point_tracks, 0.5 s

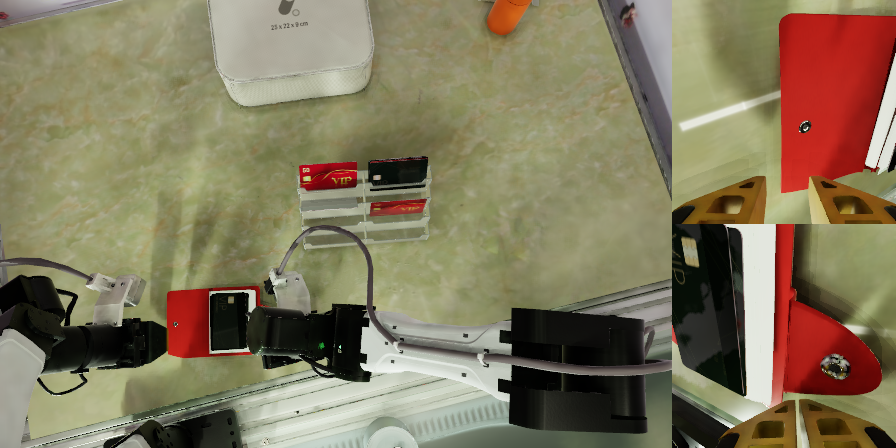R -101 182 768, -54 24 81, 82 -5 56, 0. L -277 179 764, 45 13 88, 89 -14 -44, 21. Camera 808, 0 -17 -99
0: (308.9, 336.6, 0.671)
1: (265.0, 342.4, 0.763)
2: (276.5, 340.0, 0.774)
10: (87.7, 347.2, 0.658)
11: (167.0, 339.4, 0.755)
12: (147.7, 340.4, 0.773)

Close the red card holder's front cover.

0: (306.2, 336.2, 0.679)
1: (262.2, 342.0, 0.770)
2: (273.7, 339.7, 0.781)
10: (96.9, 345.5, 0.667)
11: (174.3, 338.4, 0.764)
12: (154.5, 339.0, 0.782)
